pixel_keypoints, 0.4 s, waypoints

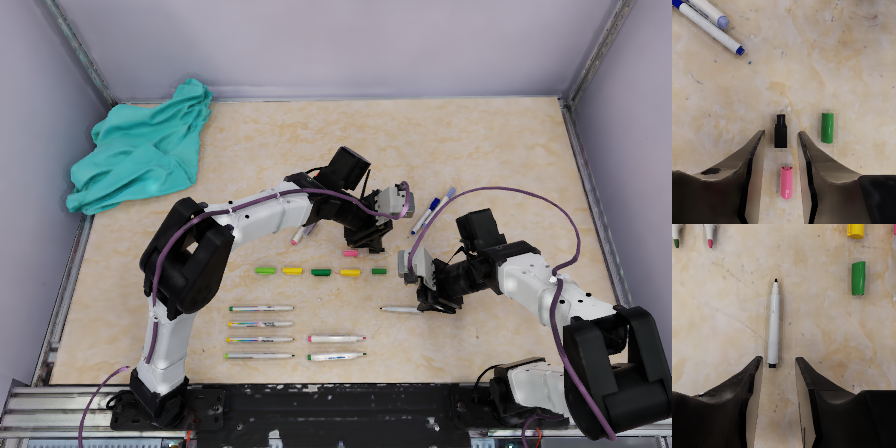R 162 144 965, -70 32 64, 2 -88 47, 28. L 86 28 1022, 73 33 60, 2 87 -50, 24. Camera 969, -3 -49 -87

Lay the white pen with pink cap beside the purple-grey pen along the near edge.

R643582485586617490584571484 L456502461505522483493492485
